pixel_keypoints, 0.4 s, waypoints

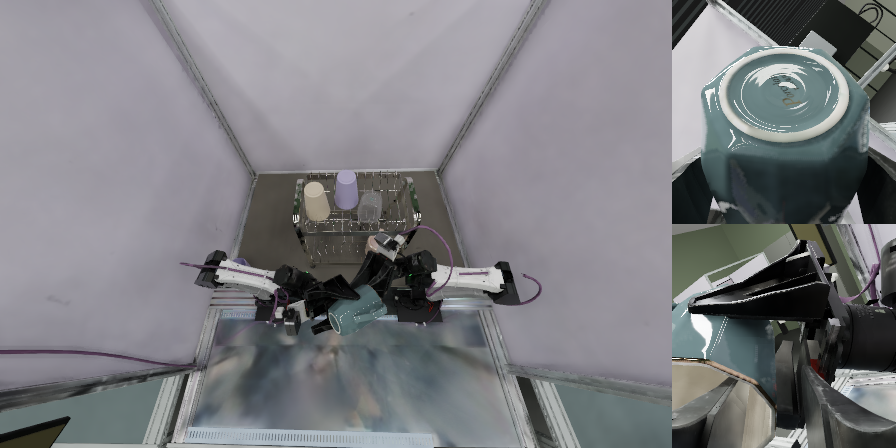R 51 170 527, -82 4 -57, -55 -35 76, 33. L 42 206 481, 57 24 -79, 9 93 35, 79. Camera 960, -3 -50 -87

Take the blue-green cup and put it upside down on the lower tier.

R552585503528612499514590509 L490594498517644480515615511
